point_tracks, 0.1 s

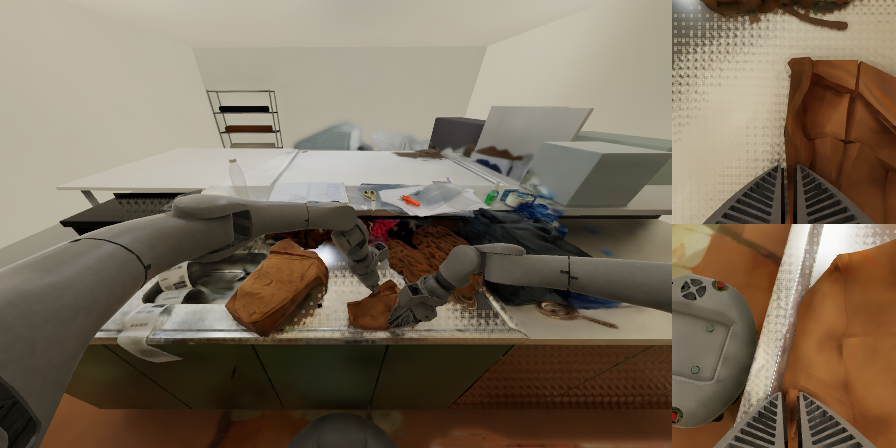R 193 340 640, -42 74 51, -23 -64 73, 9. L 145 252 724, 32 67 67, 54 45 -71, 7. Base. Camera 661, 0 -84 -54
0: (415.2, 305.4, 0.578)
1: (394.5, 328.2, 0.629)
2: (390.7, 319.5, 0.650)
10: (367.2, 274.1, 0.644)
11: (376.1, 292.0, 0.715)
12: (371.2, 287.0, 0.734)
base: (0.000, 0.000, 0.000)

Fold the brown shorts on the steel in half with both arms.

0: (415.2, 305.4, 0.578)
1: (393.9, 326.8, 0.632)
2: (391.3, 320.8, 0.647)
10: (367.2, 274.0, 0.644)
11: (375.3, 291.3, 0.717)
12: (371.8, 287.6, 0.731)
base: (0.000, 0.000, 0.001)
